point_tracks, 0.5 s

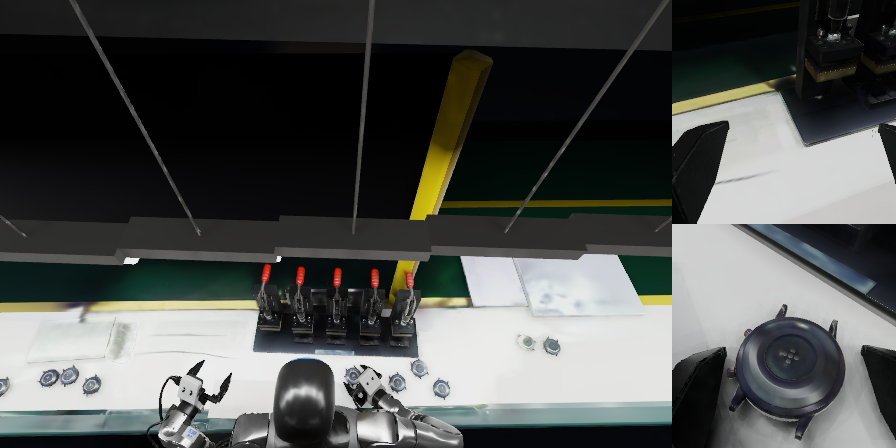R 57 467 1140, -62 -27 74, 72 -56 40, 69. L -323 392 993, 37 -57 74, 92 31 -22, 82. Camera 1213, 1 -57 -82
0: (382.1, 400.1, 1.051)
1: (344.1, 386.4, 1.122)
2: (364.4, 365.5, 1.157)
10: (185.7, 412.3, 0.904)
11: (231.8, 377.8, 0.982)
12: (199.4, 362.7, 1.004)

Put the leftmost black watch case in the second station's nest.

0: (381.3, 400.3, 1.051)
1: (347.5, 382.2, 1.129)
2: (359.5, 369.7, 1.150)
